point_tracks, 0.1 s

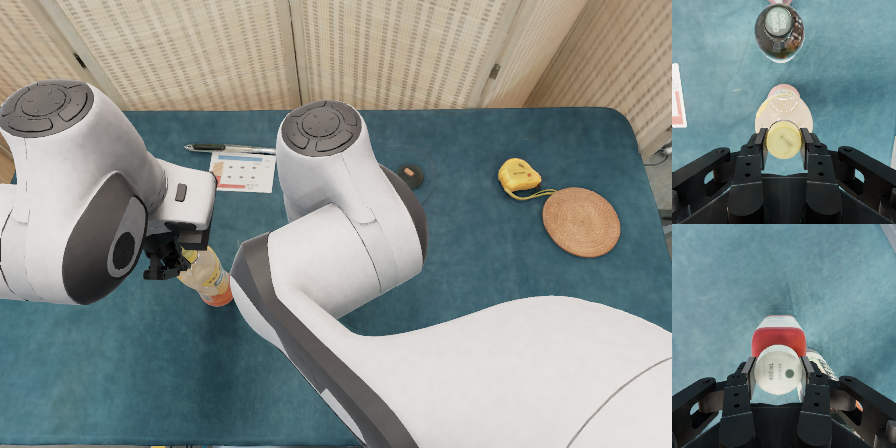R -16 52 668, -1 41 91, -64 70 -32, 38. L -224 39 636, 0 40 92, -3 92 -40, 28. Camera 839, -1 -39 -92
0: (324.6, 225.9, 0.559)
1: (337.6, 244.4, 0.678)
2: (313.4, 271.7, 0.659)
10: (150.8, 216.7, 0.526)
11: (179.7, 266.6, 0.627)
12: (185.4, 235.5, 0.646)

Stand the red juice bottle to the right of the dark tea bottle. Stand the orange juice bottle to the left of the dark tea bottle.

0: (323.8, 226.1, 0.570)
1: (330.6, 251.5, 0.683)
2: (322.0, 261.0, 0.677)
10: (157.6, 218.7, 0.535)
11: (187.8, 258.1, 0.641)
12: (190.0, 245.3, 0.649)
